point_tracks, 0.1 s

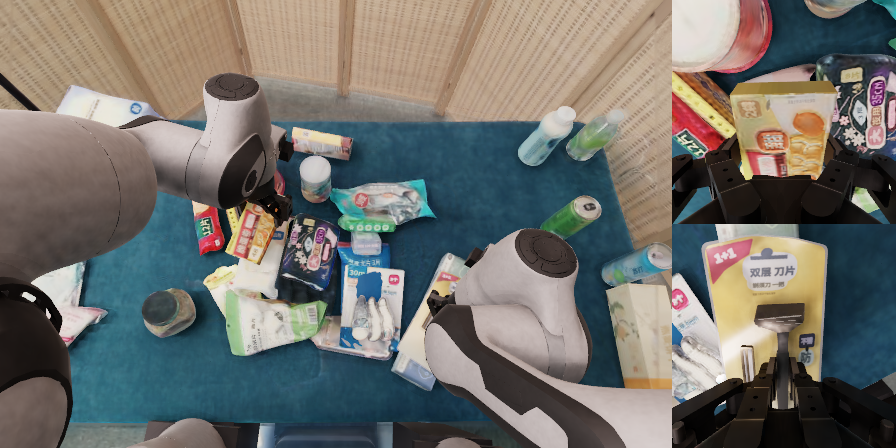R 208 191 729, -9 49 87, 83 52 -21, 10. L -153 -18 797, -5 50 87, 93 33 -14, 69. Camera 851, 2 -38 -93
0: (473.6, 307.1, 0.624)
1: (440.9, 322.1, 0.732)
2: (455.5, 331.4, 0.725)
10: (253.1, 179.8, 0.693)
11: (280.9, 222.3, 0.791)
12: (241.1, 207.8, 0.803)

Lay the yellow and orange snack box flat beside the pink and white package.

0: (473.6, 307.1, 0.624)
1: (443.4, 323.7, 0.731)
2: (453.0, 329.8, 0.727)
10: (251.0, 180.3, 0.692)
11: (279.3, 222.7, 0.790)
12: (239.5, 208.4, 0.802)
